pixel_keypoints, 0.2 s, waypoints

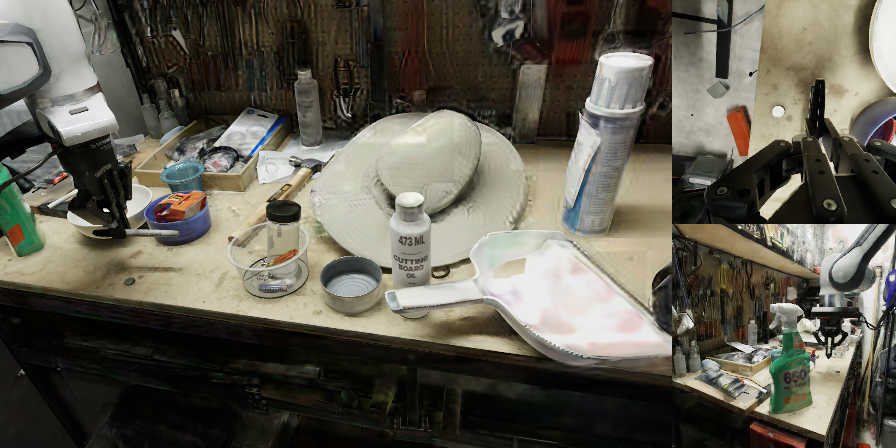R -328 7 703, 7 82 56, 10 -57 82, 12. Camera 449, -8 -83 -56

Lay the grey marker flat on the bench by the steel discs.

R250422527275530532283518516
